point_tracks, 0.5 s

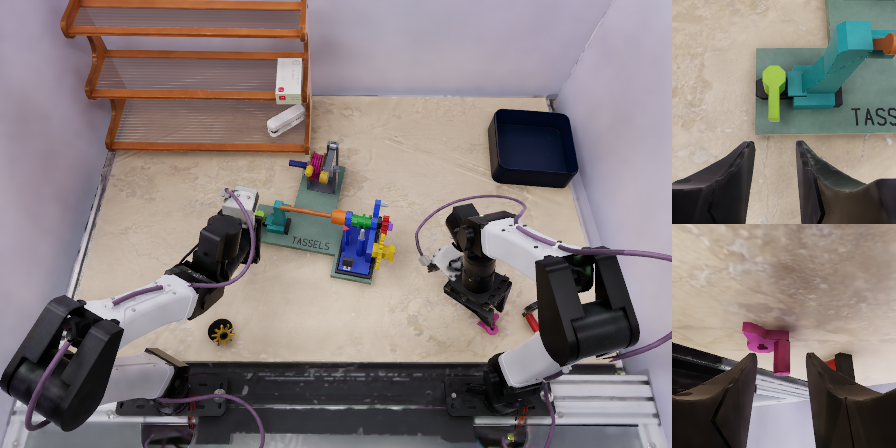R 313 180 976, 17 62 77, 66 -65 38, 36. L -178 21 1006, 18 -49 85, 98 19 -10, 32. Camera 966, 1 -48 -88
0: (495.6, 281.9, 0.884)
1: (483.2, 323.2, 0.965)
2: (498.1, 303.2, 0.986)
10: (229.2, 267.2, 0.904)
11: (262.2, 236.6, 1.003)
12: (238.5, 232.0, 1.008)

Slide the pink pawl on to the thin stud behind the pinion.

0: (495.6, 281.9, 0.884)
1: (488.3, 316.8, 0.972)
2: (493.6, 309.6, 0.980)
10: (229.1, 267.1, 0.904)
11: (262.3, 236.7, 1.003)
12: (238.4, 232.0, 1.008)
